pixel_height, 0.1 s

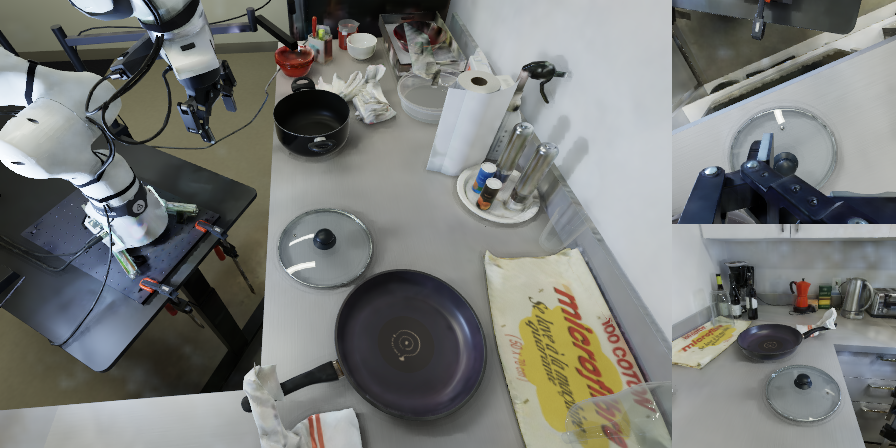R -231 441 580, 4 99 10, 32 -11 94, 88. Camera 778, -1 80 60, 100 1 0

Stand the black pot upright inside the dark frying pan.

R235125315500501499500
